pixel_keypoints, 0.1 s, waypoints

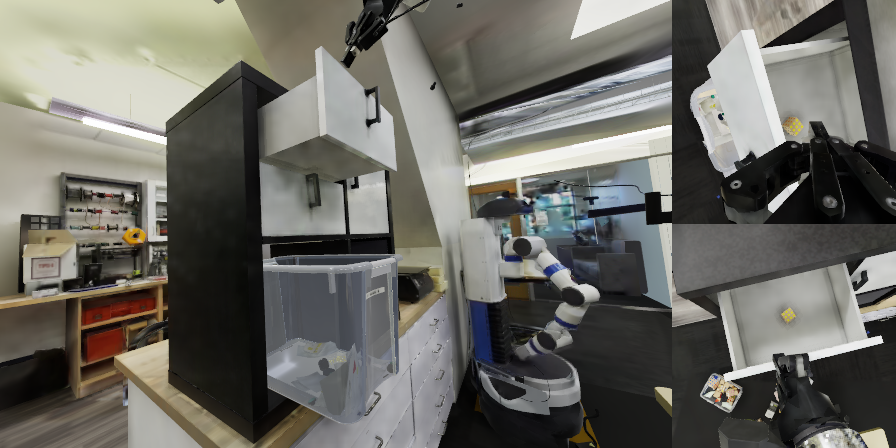R 25 -366 532, -55 81 20, -50 -51 70, 0. Camera 379, -6 -100 7

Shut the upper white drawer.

R558163430528250444523249433
